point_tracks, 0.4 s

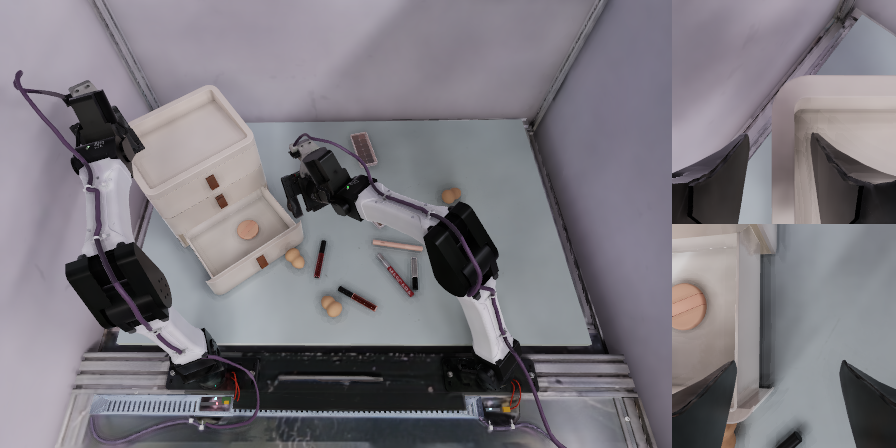R -82 -64 1019, -54 -16 82, 79 -44 43, 76. L -487 -169 904, -51 -32 80, 79 -54 29, 45. Camera 949, -2 -51 -86
0: (328.4, 204.2, 0.920)
1: (287.2, 206.5, 0.999)
2: (318.5, 190.7, 1.040)
10: (122.0, 158.3, 0.808)
11: (130.6, 141.0, 0.913)
12: (103.0, 155.0, 0.894)

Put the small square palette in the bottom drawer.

0: (353.2, 202.9, 0.920)
1: (309.8, 205.7, 0.999)
2: (341.6, 187.5, 1.040)
10: (122.0, 158.2, 0.808)
11: (130.6, 140.9, 0.913)
12: (103.1, 154.9, 0.894)
